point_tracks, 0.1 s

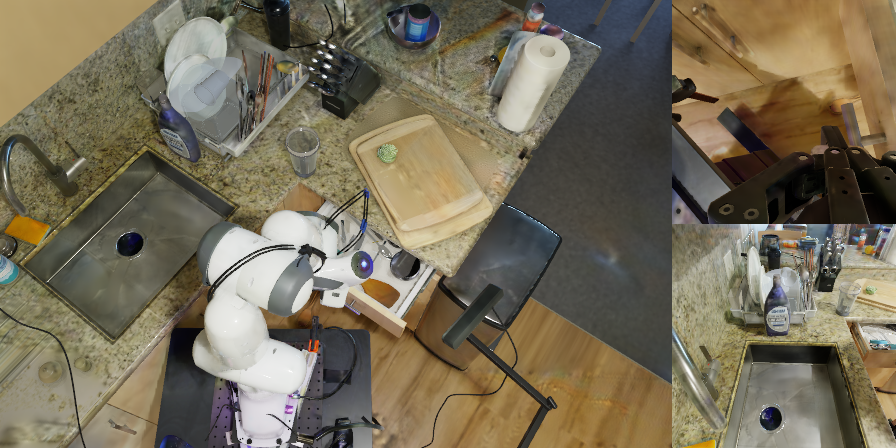R -79 173 1607, -42 22 88, 72 -52 47, 0. Camera 1482, 1 -45 -89
0: (325.6, 277.1, 1.502)
1: (306.8, 284.3, 1.603)
2: (311.9, 280.4, 1.612)

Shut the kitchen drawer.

0: (324.2, 295.8, 1.548)
1: (304.3, 296.0, 1.650)
2: (309.6, 292.7, 1.659)
